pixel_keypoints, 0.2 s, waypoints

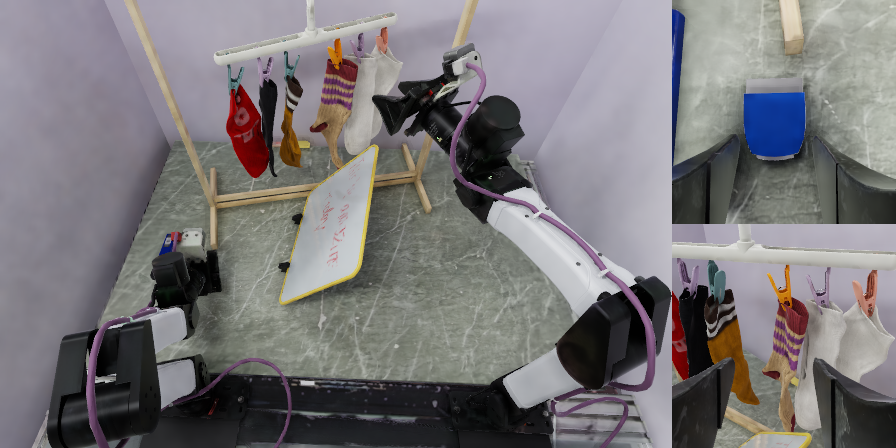R 100 -234 651, -61 -76 21, 77 -51 38, 61. L -321 116 898, -8 -39 92, 100 -5 7, 56. Camera 831, 3 -57 -82

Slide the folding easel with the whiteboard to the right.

R601376500540315502571292498 L351608460385565465350566466
